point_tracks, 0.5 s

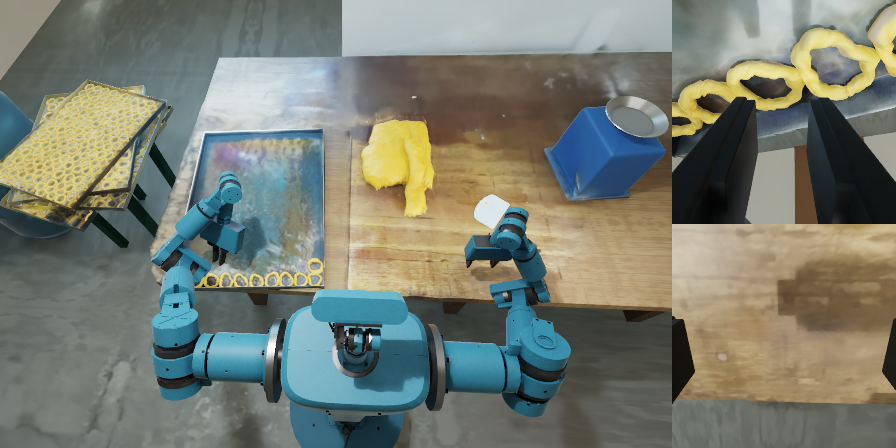R 479 130 1226, 2 51 86, 100 0 -2, 72. L -396 121 1249, -25 84 48, 89 39 -22, 19. Camera 1215, -1 -50 -86
0: (493.1, 246.8, 1.123)
1: (466.5, 263.1, 1.227)
2: (494.4, 263.3, 1.225)
10: (222.4, 230.0, 1.192)
11: (223.6, 262.0, 1.244)
12: (214.1, 257.3, 1.253)

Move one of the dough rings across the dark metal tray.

0: (492.7, 247.4, 1.123)
1: (466.2, 263.7, 1.227)
2: (494.2, 263.9, 1.225)
10: (223.7, 234.8, 1.200)
11: (224.7, 266.5, 1.252)
12: (215.6, 261.9, 1.261)
